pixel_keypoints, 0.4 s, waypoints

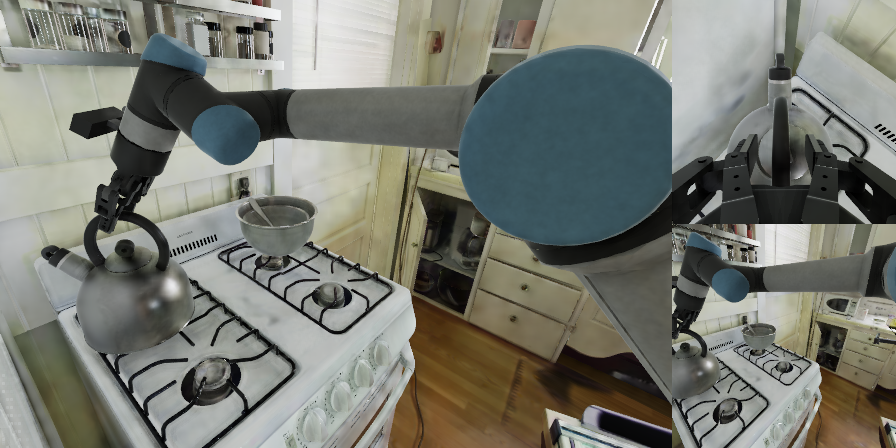R -372 -13 559, -53 76 37, 0 -44 90, 43. Camera 519, 5 -90 -43

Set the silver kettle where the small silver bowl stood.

R305401500279493533287485469
